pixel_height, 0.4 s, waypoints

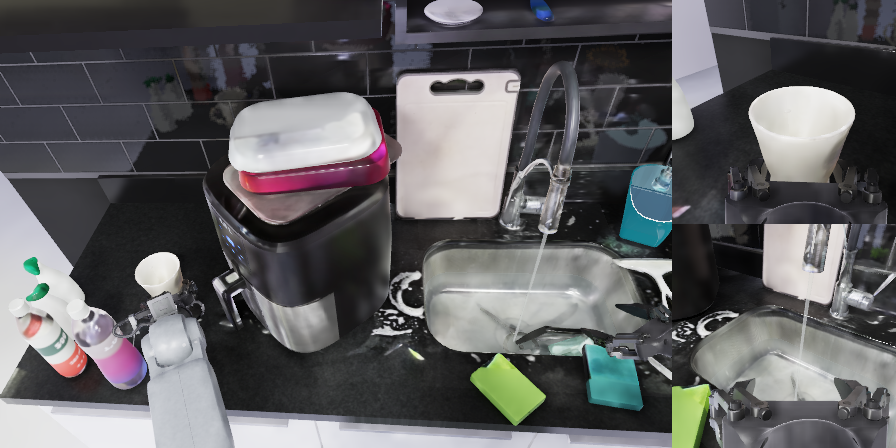R 409 777 480, -42 56 71, 86 0 51, 89. L -444 852 650, -42 45 79, 89 0 47, 70. Camera 899, -6 72 69, 100 8 0

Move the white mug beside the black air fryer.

L164281069501499501459
